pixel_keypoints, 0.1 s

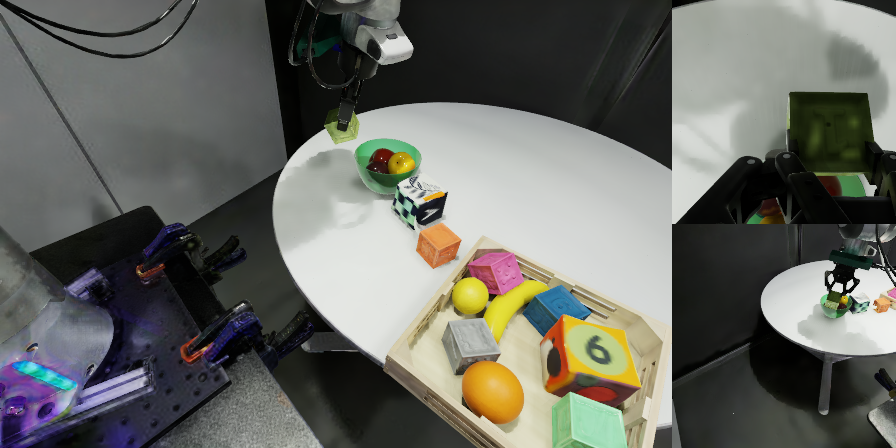R 18 -224 705, -18 56 81, 17 -79 59, 46. Camera 488, -1 -73 -69

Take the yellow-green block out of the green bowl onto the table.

R515280535491356537494347505
